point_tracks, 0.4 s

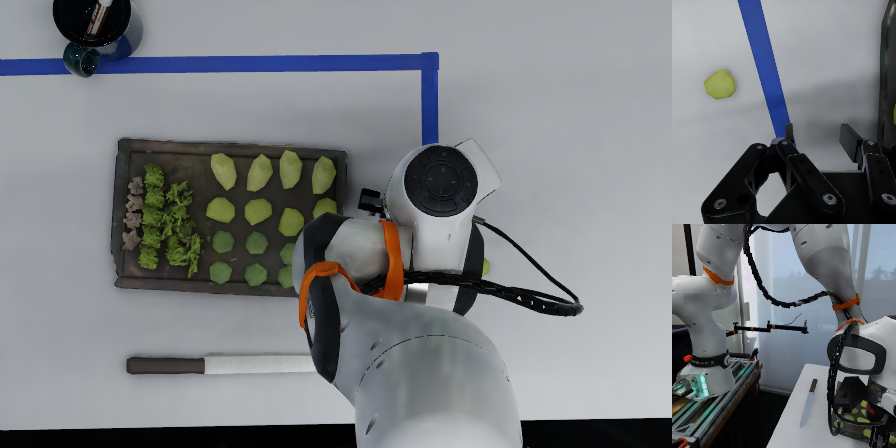R 97 -8 1069, 0 9 100, -98 -22 2, 53. Camera 1117, 0 -7 -100
0: (417.4, 208.0, 0.950)
1: (434.6, 224.0, 1.068)
2: (381.6, 212.1, 1.070)

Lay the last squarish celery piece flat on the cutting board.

0: (457.7, 239.1, 0.940)
1: (471.0, 248.9, 1.059)
2: (417.2, 238.6, 1.060)
